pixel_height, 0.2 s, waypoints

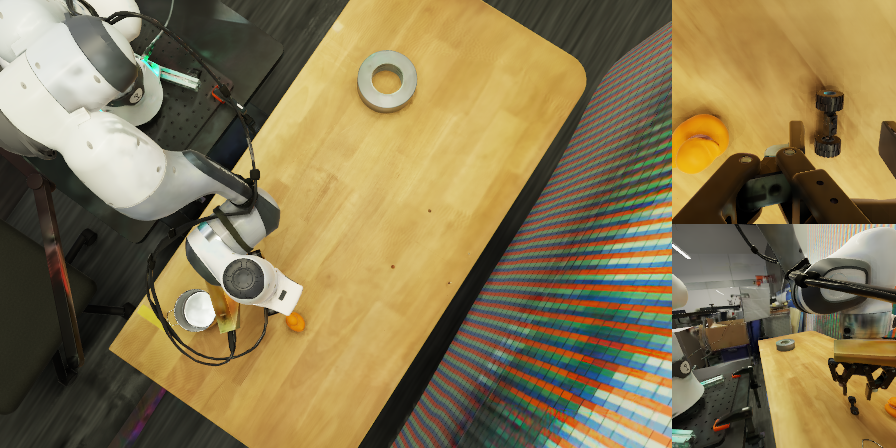R -159 1360 21, 0 100 -1, -31 1 95, 44. Camera 1429, -1 99 11, 100 1 0

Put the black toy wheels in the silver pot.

R271284035500501500499
